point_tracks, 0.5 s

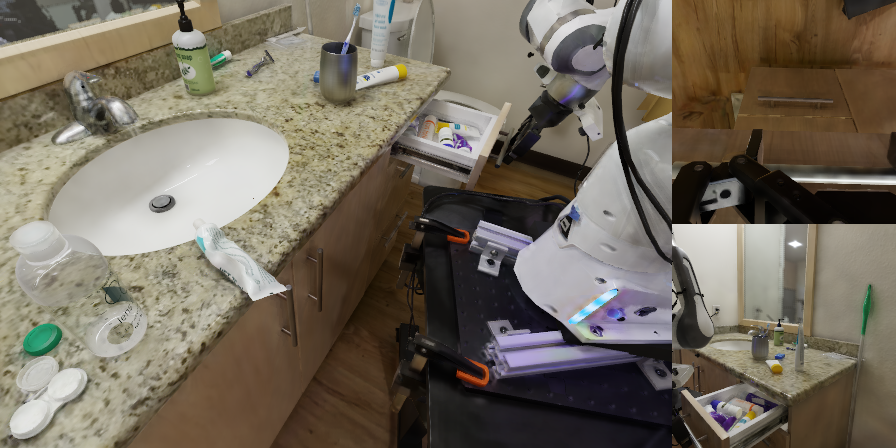R 432 -176 840, -29 56 78, -50 61 -62, 88. Camera 355, 4 -70 -71
0: (544.7, 115.3, 0.747)
1: (511.4, 144.1, 0.874)
2: (503.7, 164.6, 0.806)

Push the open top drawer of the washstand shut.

0: (514.5, 109.1, 0.774)
1: (482.3, 134.9, 0.902)
2: (472.9, 154.3, 0.835)
